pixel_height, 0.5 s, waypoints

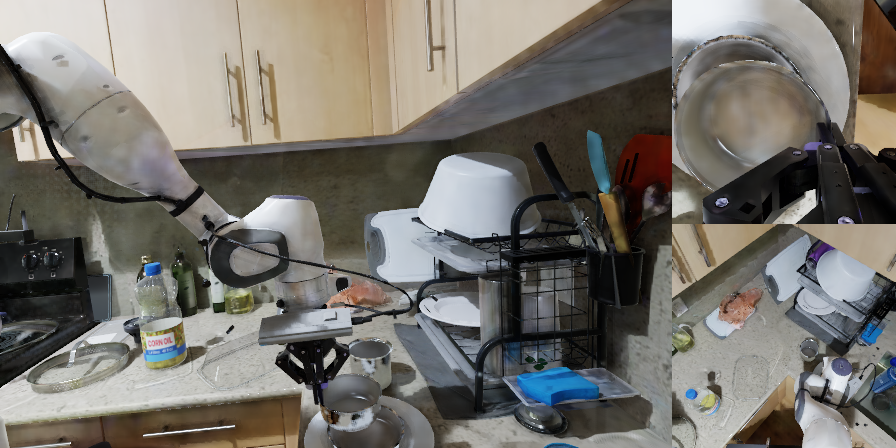R -58 361 576, 5 100 2, -100 5 2, 3. Camera 457, -1 12 99, 100 8 0

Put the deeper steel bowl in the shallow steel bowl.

R332398092500491498497
